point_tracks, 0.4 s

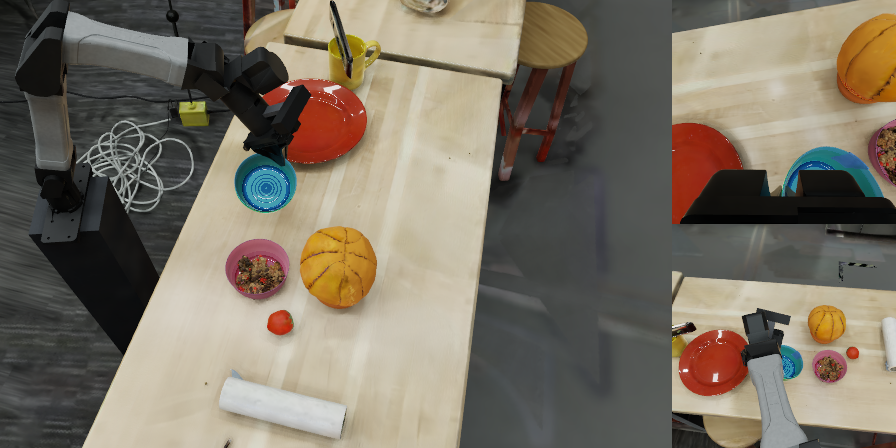R -109 -124 1162, 57 60 57, -38 80 -46, 3. Camera 1008, 0 -56 -83
0: (239.9, 117.5, 1.094)
1: (282.8, 156.1, 1.168)
2: (277.8, 165.0, 1.157)

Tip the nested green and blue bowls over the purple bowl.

0: (248.5, 126.4, 1.162)
1: (289.0, 171.1, 1.204)
2: (284.3, 176.6, 1.191)
